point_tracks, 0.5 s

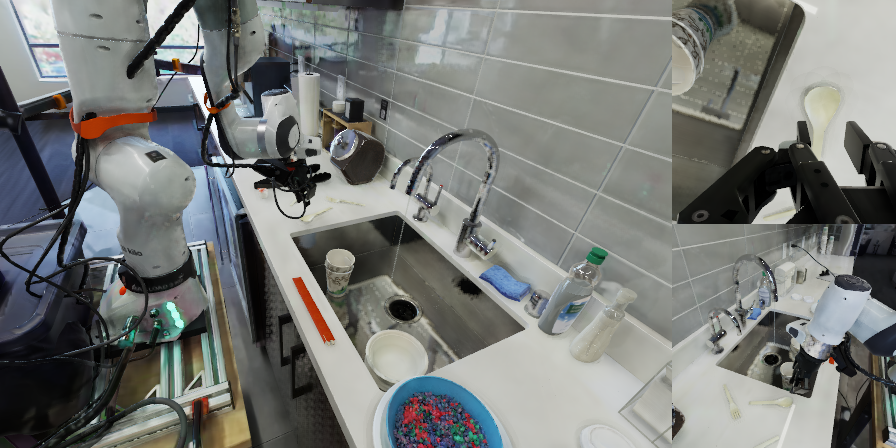R -102 -73 1035, 13 71 69, -72 -41 56, 32. Camera 774, 5 -83 -55
0: (295.1, 169.0, 0.953)
1: (309.1, 203.9, 1.020)
2: (298.0, 197.7, 1.050)

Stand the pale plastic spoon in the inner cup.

0: (293.4, 173.5, 0.969)
1: (307.3, 207.5, 1.037)
2: (296.6, 201.3, 1.066)
